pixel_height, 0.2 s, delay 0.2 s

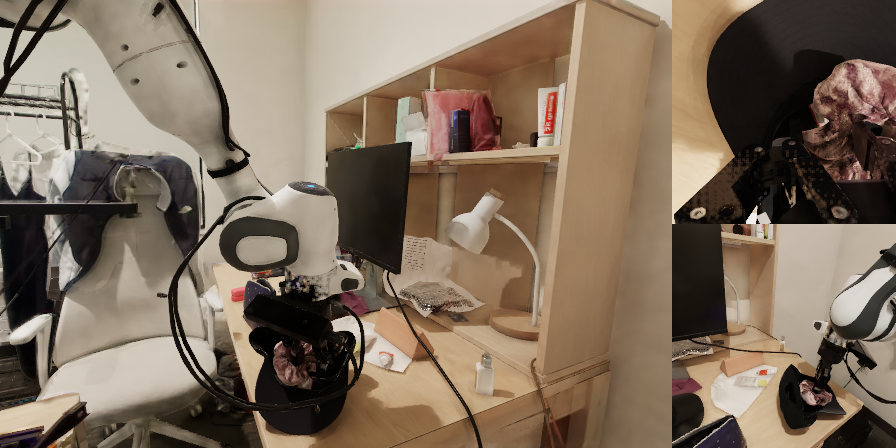R -42 352 569, -1 98 21, -89 -11 44, 40. Camera 418, 0 14 99, 100 -2 0

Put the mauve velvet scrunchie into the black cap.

R316366057503499500521
